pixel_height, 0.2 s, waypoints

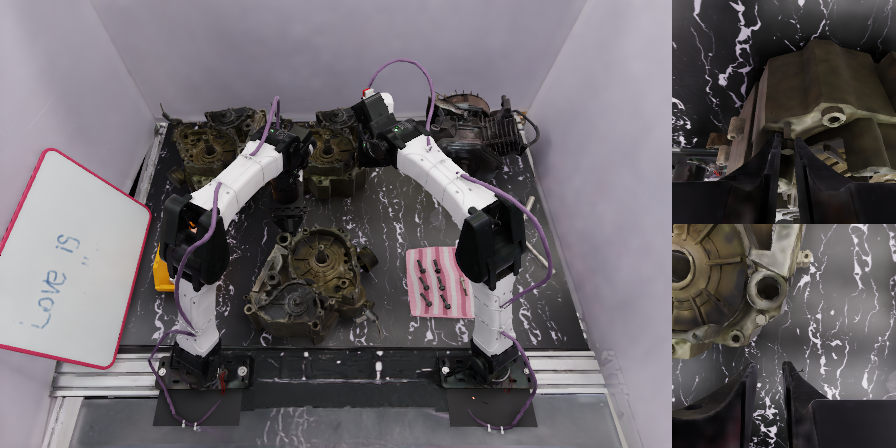R 78 772 642, -8 74 66, 100 3 9, 20. L -108 826 479, -1 100 -3, 100 2 6, 9. Camera 949, 0 86 51, 100 0 0

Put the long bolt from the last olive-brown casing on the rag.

R364158163501503498501 L290228126499481498491
